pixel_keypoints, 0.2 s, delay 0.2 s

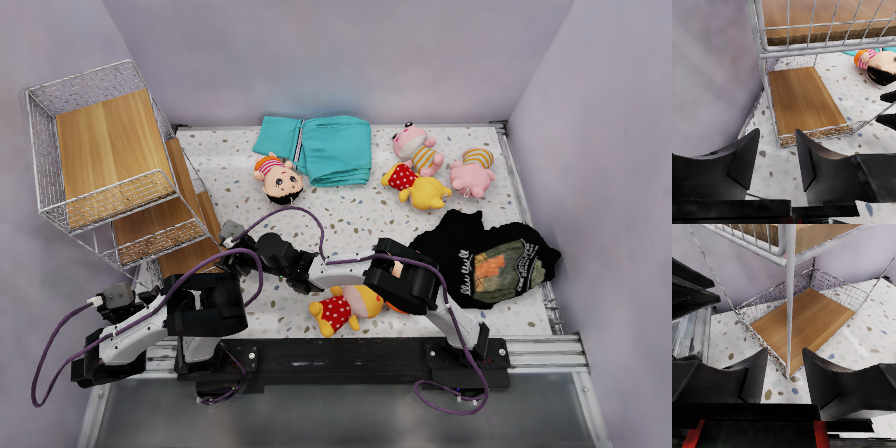R -281 75 921, -94 -19 27, 30 -84 45, 50. L -446 157 866, -25 -77 59, 97 -23 11, 51. Camera 980, -1 -47 -88

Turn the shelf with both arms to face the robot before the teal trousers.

R424560503375565500388523504 L302666509319589507291599509
